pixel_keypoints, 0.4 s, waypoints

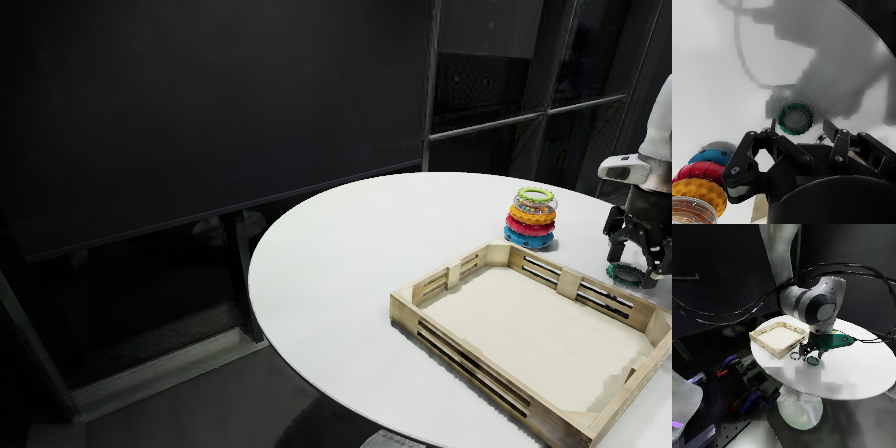R 531 87 669, 5 89 45, 4 45 -89, 80. Camera 436, -5 -88 -47

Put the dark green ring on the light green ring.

R811487510778562484801589543
